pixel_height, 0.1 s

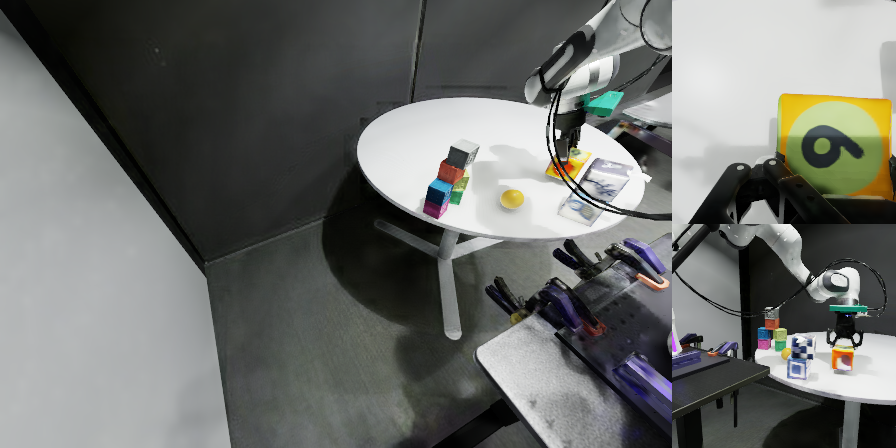R 712 529 753, 29 91 -29, -71 0 -70, 71. Camera 598, -5 71 70, 100 7 0

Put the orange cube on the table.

R566165055500500500460
